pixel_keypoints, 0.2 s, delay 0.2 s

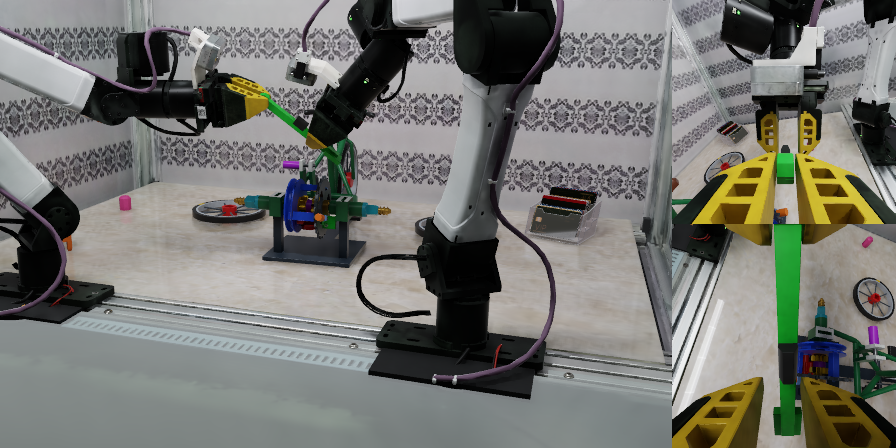R -31 -128 1128, -62 64 46, 14 -48 86, 24. L -109 -181 1115, 99 3 -13, -13 49 -86, 10. Camera 398, 1 -96 -27

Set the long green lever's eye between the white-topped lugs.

R543262486489361487494342491 L348320501425327508428322501
